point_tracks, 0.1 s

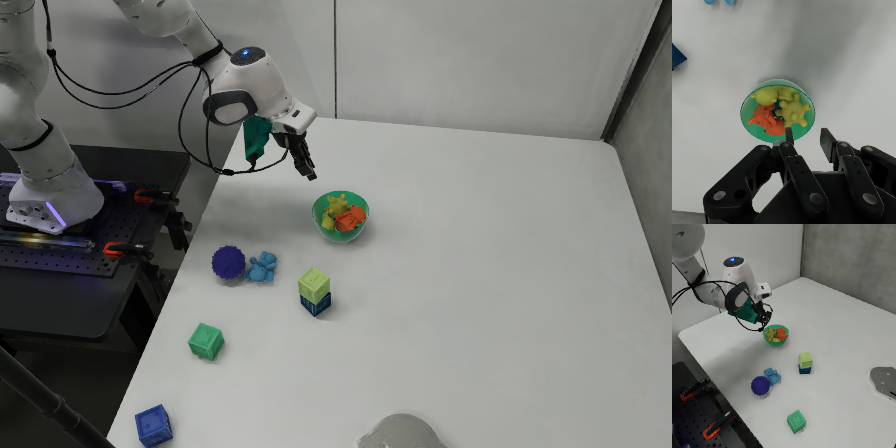R -63 -132 1240, 33 59 74, -15 -74 66, 36. Camera 1041, 0 -67 -75
0: (291.3, 135.9, 1.152)
1: (311.8, 178.4, 1.222)
2: (309.3, 163.3, 1.259)

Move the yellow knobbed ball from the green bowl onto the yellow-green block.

0: (300.8, 142.4, 1.172)
1: (320.9, 184.0, 1.240)
2: (318.3, 169.0, 1.278)
